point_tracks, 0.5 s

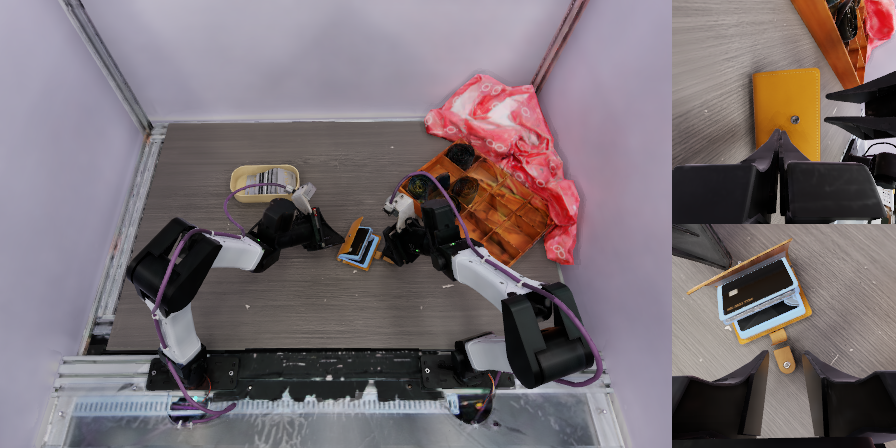R 134 56 1004, -59 -10 80, 69 -58 43, 37. L 7 35 1026, 80 -19 57, 56 -11 -82, 0. Camera 966, -2 -49 -87
0: (428.4, 254.6, 0.908)
1: (383.2, 253.9, 0.991)
2: (398.0, 239.7, 1.016)
10: (298.2, 248.5, 0.957)
11: (341.2, 237.5, 1.017)
12: (336.7, 238.2, 1.034)

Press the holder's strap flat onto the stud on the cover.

0: (438.0, 255.3, 0.906)
1: (389.5, 260.3, 0.979)
2: (399.6, 241.9, 1.004)
10: (306.2, 251.9, 0.961)
11: (347.2, 239.6, 1.025)
12: (342.5, 240.4, 1.041)
